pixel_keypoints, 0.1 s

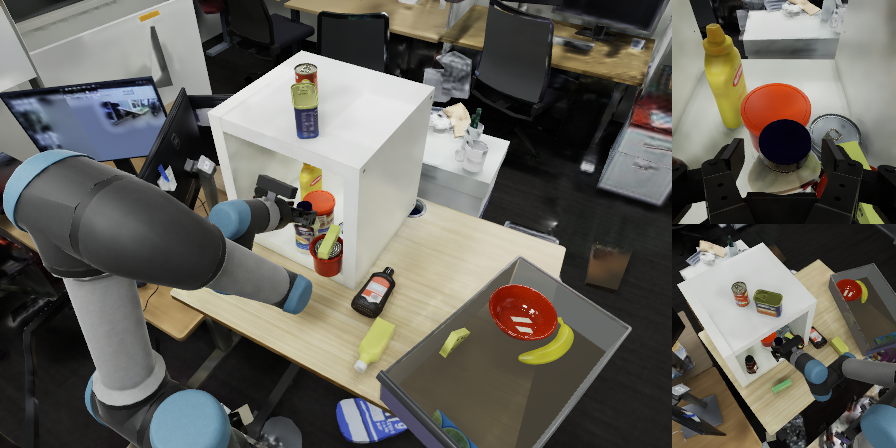R -87 -35 1122, 43 -9 90, 85 37 -37, 60. Camera 975, 0 -70 -71

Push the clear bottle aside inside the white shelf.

R441484504455470503481487503
